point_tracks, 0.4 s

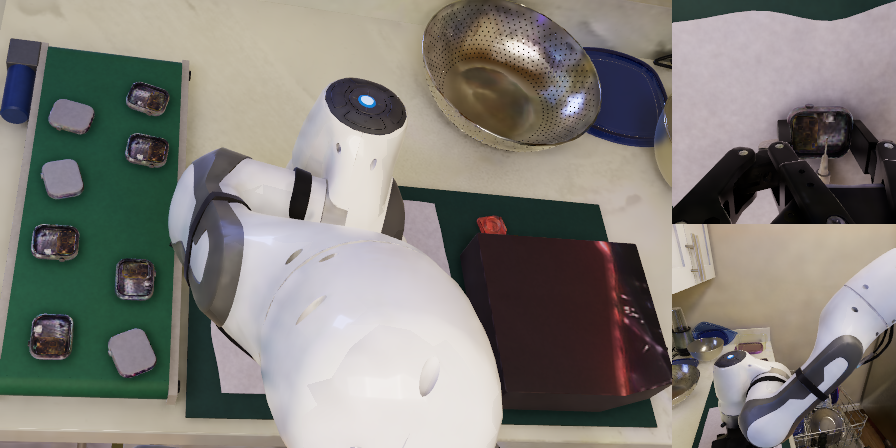R -61 77 957, -25 51 82, -11 -86 50, 46. Camera 859, 25 -51 -82
0: (306.4, 239.8, 0.858)
1: (284.8, 318.6, 0.940)
2: (280.5, 266.2, 0.974)

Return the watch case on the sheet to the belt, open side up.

0: (278.3, 233.9, 0.844)
1: (257.9, 298.4, 0.936)
2: (256.3, 276.8, 0.950)
